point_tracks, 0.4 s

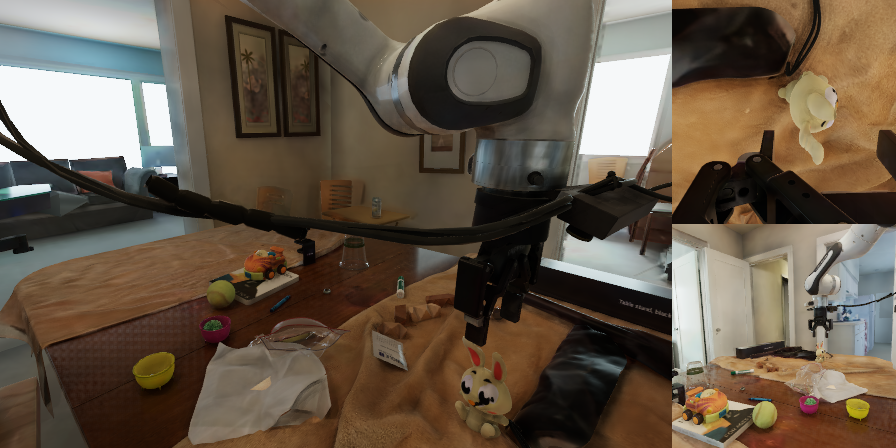R 188 123 393, 0 96 26, -79 16 -59, 77. Camera 385, 0 -97 -25
0: (508.1, 230.8, 0.361)
1: (513.3, 314.7, 0.421)
2: (471.3, 342.6, 0.364)

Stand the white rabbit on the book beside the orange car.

0: (499.7, 275.0, 0.374)
1: (508.1, 351.5, 0.431)
2: (463.2, 381.9, 0.378)
